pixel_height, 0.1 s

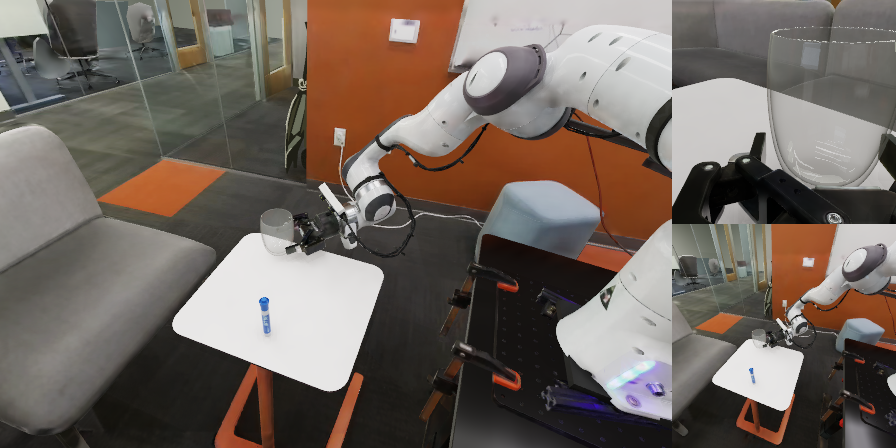R -118 555 638, -90 14 -41, -41 1 91, 88. Camera 593, 4 61 79, 100 -6 0

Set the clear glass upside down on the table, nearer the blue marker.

R279242028501502500501
